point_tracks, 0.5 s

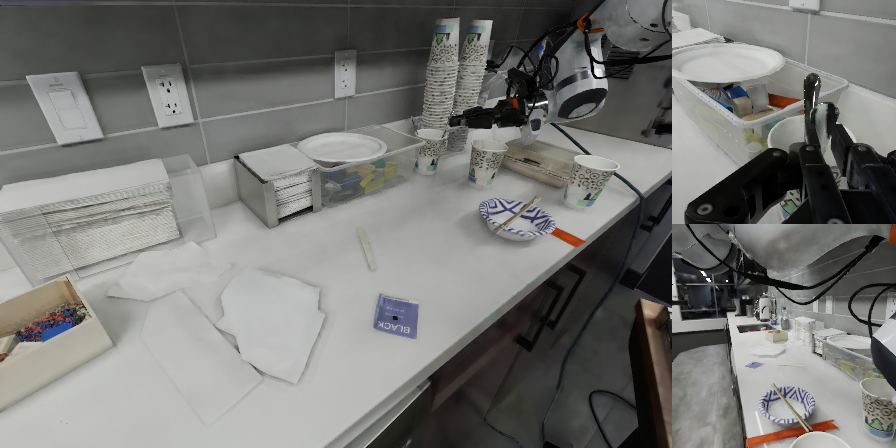R 324 -283 895, -98 10 19, 10 -55 83, 17. Camera 405, 0 -84 -55
0: (500.4, 114.2, 0.872)
1: (455.0, 123.2, 0.880)
2: (452.4, 119.4, 0.910)

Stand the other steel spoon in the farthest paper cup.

0: (500.4, 114.2, 0.872)
1: (455.6, 124.1, 0.872)
2: (451.8, 118.5, 0.918)
